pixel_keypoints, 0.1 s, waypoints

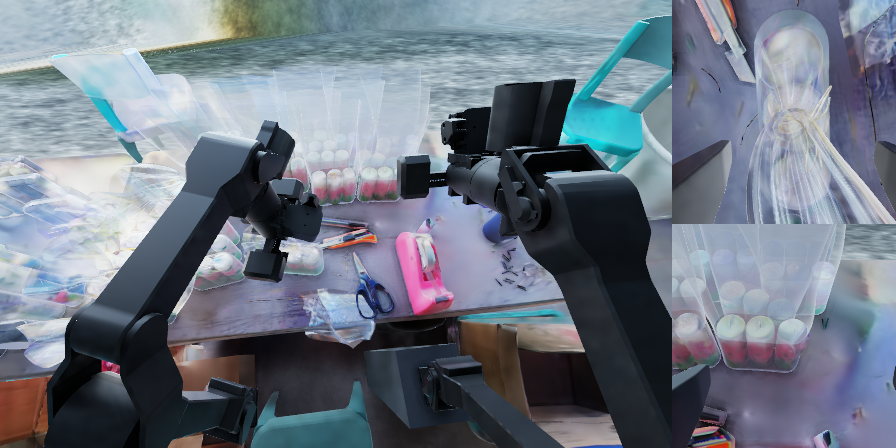R 179 -99 441, -6 -36 93, 100 -9 3, 86. L -98 35 506, 10 44 89, -15 89 -43, 65. Camera 635, 0 -45 -89

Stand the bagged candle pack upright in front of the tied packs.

R641436494568434505632425507 L437491543449563533458502537
